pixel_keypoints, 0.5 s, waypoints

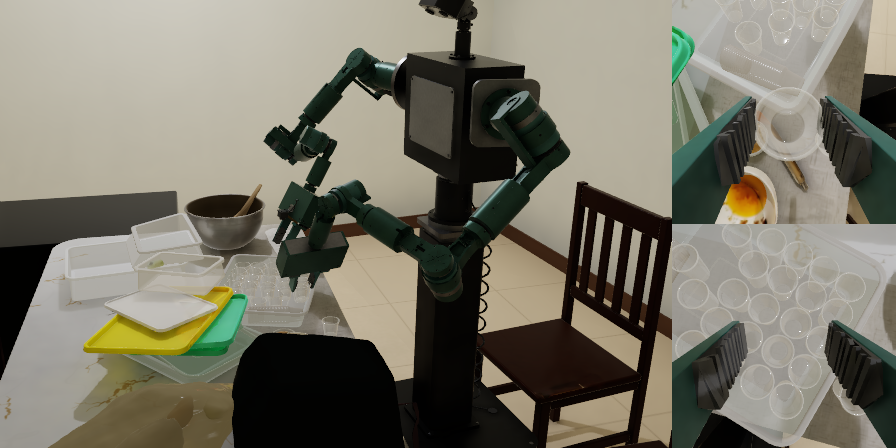R -151 52 2068, -46 89 7, -45 -30 84, 55. L -82 144 1777, -23 62 75, 91 -14 39, 41. Camera 888, 0 -94 -34

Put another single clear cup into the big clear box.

R479475538458532543456516549 L450534552459573548438576556
